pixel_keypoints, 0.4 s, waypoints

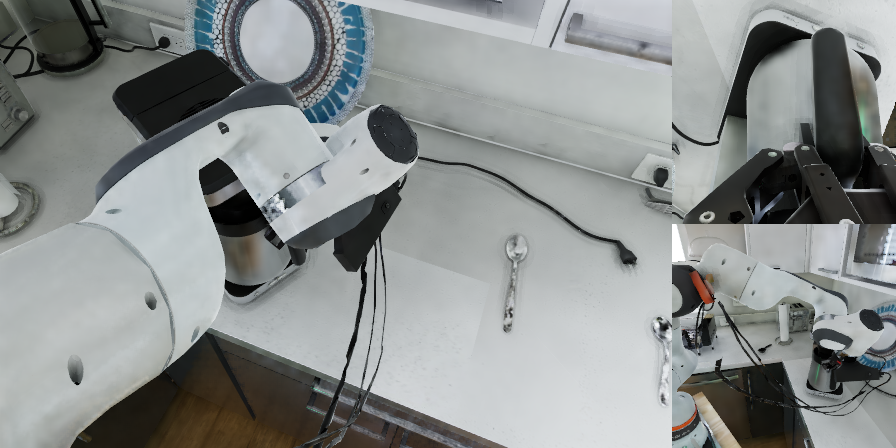R -92 3 813, -44 29 85, -49 71 -50, 28. Camera 847, 0 -57 -82

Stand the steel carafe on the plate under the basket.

R469453522445483511437496529
